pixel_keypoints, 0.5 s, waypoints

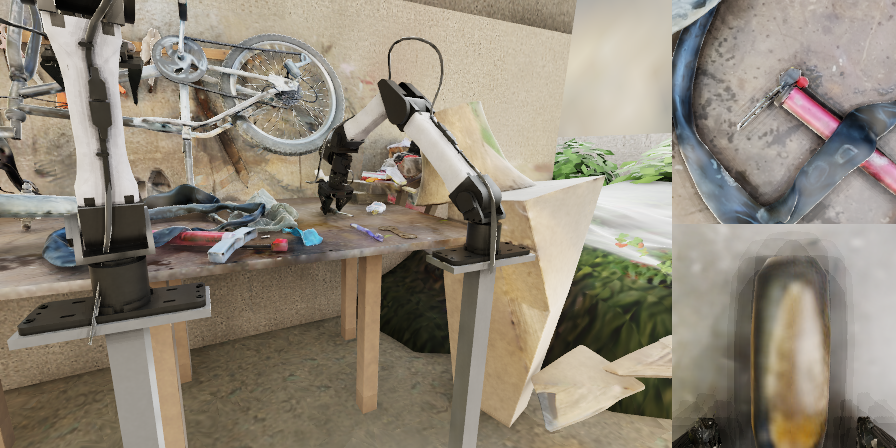R -15 -47 1095, -20 85 48, 83 -12 55, 50. L -424 -233 600, -18 76 63, 92 -10 38, 94. Camera 207, 0 -98 -22

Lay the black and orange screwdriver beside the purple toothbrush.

R503430502487481503504478502 L251199500
